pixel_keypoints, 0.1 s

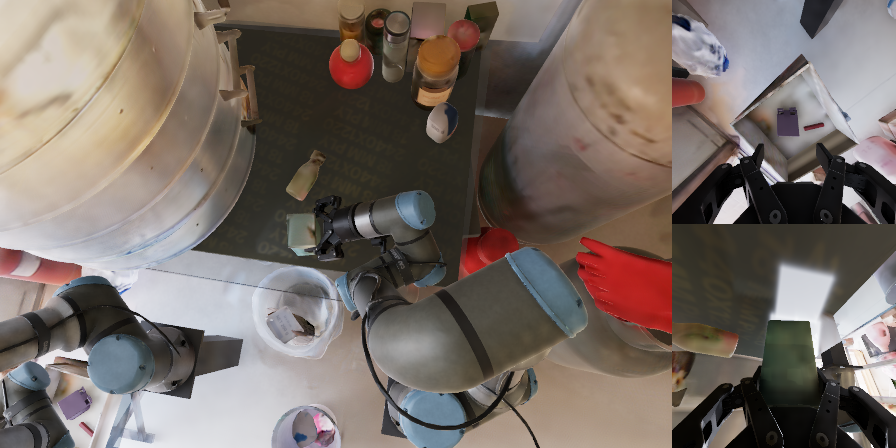R -66 23 1107, -72 18 67, 4 97 -22, 75. L -775 496 1268, 1 28 96, 64 74 -22, 79. Camera 1681, -8 -22 -97

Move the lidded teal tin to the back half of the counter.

R510501497473497494473531502 L184782500224800499203750501
